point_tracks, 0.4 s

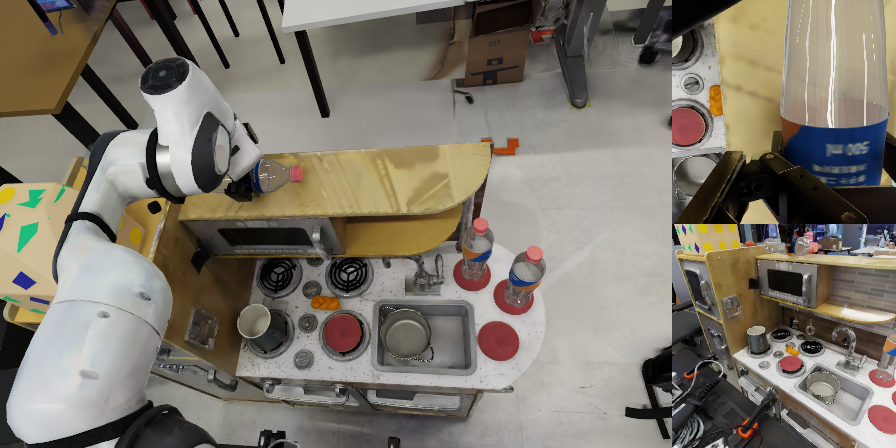R -160 -92 901, 17 29 94, 5 -96 29, 65. Camera 1141, -19 -49 -85
0: (232.4, 151.1, 0.788)
1: (253.3, 198.1, 0.889)
2: (257.7, 158.4, 0.914)

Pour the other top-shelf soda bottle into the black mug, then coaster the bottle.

0: (229.1, 143.1, 0.769)
1: (252.1, 182.2, 0.875)
2: (254.3, 160.8, 0.889)
